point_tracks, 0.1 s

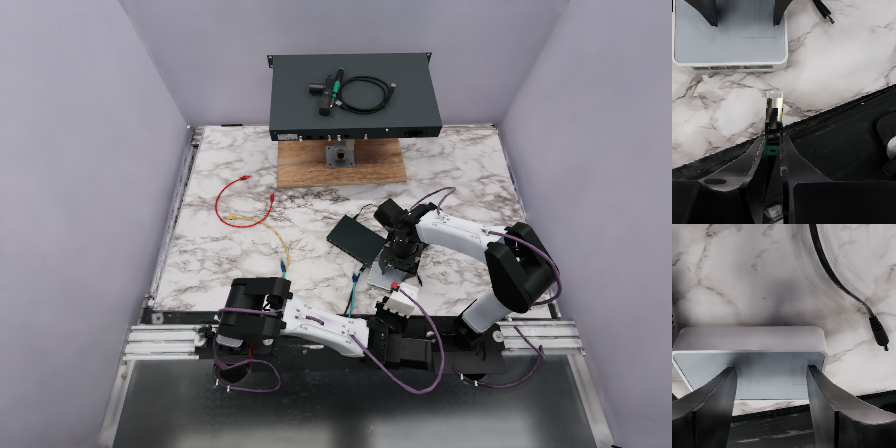R 167 135 954, 1 45 89, 94 30 -17, 50. L 144 228 863, 33 -40 85, 93 31 -21, 10. Camera 933, 0 -49 -87
0: (401.7, 256.1, 0.846)
1: (382.9, 267.4, 0.959)
2: (406.9, 275.5, 0.948)
10: (382.3, 346.0, 0.760)
11: (397.8, 314.9, 0.859)
12: (386.7, 310.7, 0.866)

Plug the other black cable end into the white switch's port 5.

0: (402.1, 256.5, 0.854)
1: (384.0, 267.9, 0.968)
2: (407.7, 275.8, 0.955)
10: (381.1, 347.2, 0.784)
11: (392.9, 313.6, 0.883)
12: (385.5, 311.0, 0.886)
